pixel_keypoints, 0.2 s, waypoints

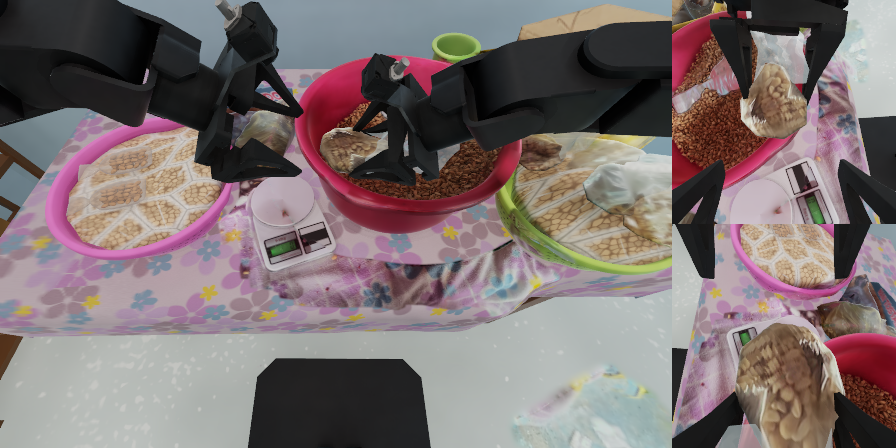R 30 -93 354, -76 15 63, 2 -97 25, 55. L -52 -98 314, 75 18 63, 1 96 -29, 77. Base. Camera 529, 1 -51 -86

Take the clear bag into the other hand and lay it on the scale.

R613338496519431499519359495 L345298497458435495461320497 B500500500
